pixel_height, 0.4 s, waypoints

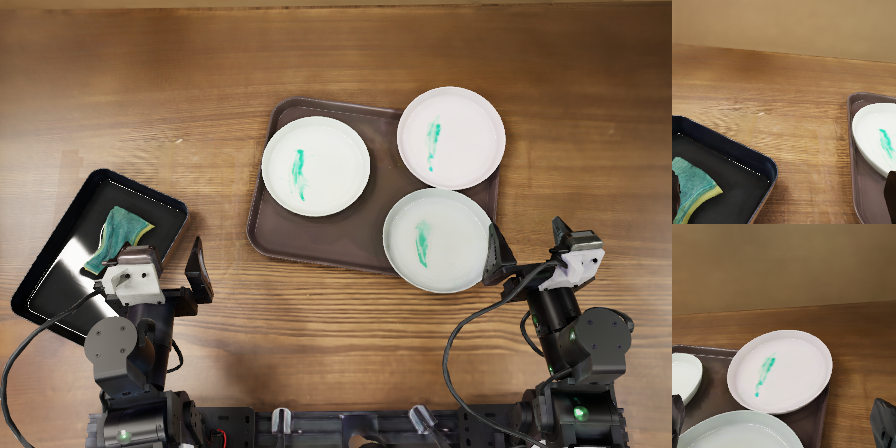R 253 719 231, -15 13 98, 98 15 14, 90. L -238 742 209, -3 24 97, 100 -7 4, 94. Camera 904, 0 95 31, 100 0 0

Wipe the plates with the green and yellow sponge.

R529179191465485493483 L121246168459511507494
